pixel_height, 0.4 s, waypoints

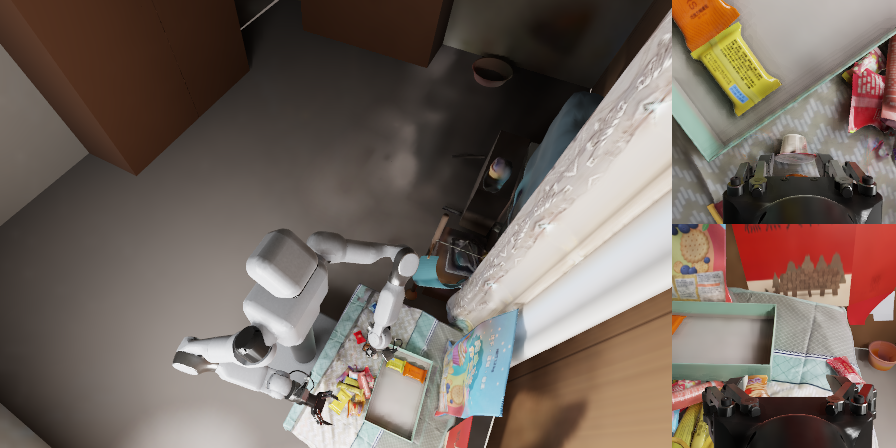R 5 1696 148, 77 57 -29, -35 -1 -94, 88. L 183 1834 421, 0 100 0, -83 -1 -55, 45. Camera 1858, 0 84 54, 100 0 0

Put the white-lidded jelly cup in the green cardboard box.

L375352063499497500498
